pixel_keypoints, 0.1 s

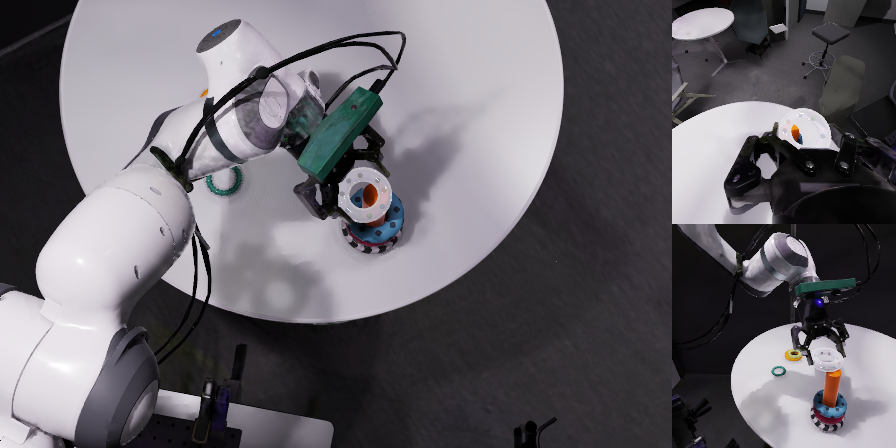R 47 -38 1321, 57 58 58, -60 78 -18, 86. Camera 1497, 0 -25 -97

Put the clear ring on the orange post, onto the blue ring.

R495375505554426502528476507
